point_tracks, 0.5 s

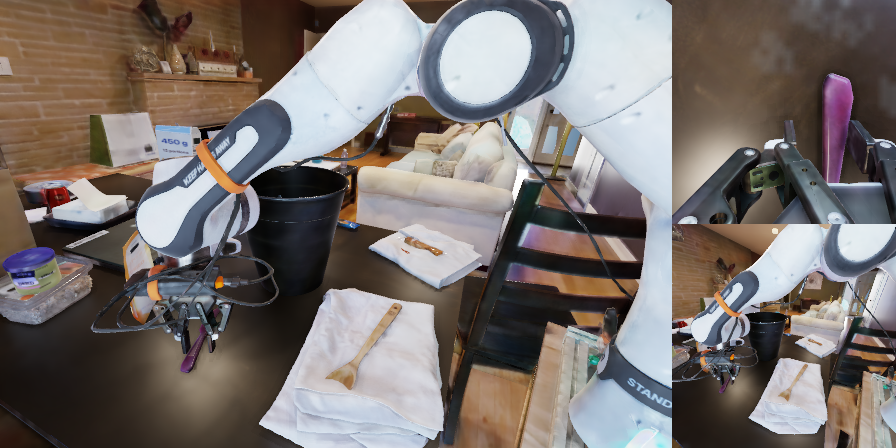R -257 229 611, 0 97 23, -100 1 -5, 44. Camera 487, 4 -92 -40
0: (192.4, 286.5, 0.584)
1: (216.3, 345.4, 0.612)
2: (181.6, 346.5, 0.609)

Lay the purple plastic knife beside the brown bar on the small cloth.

0: (189.8, 289.2, 0.588)
1: (210.9, 348.9, 0.615)
2: (176.3, 348.7, 0.612)
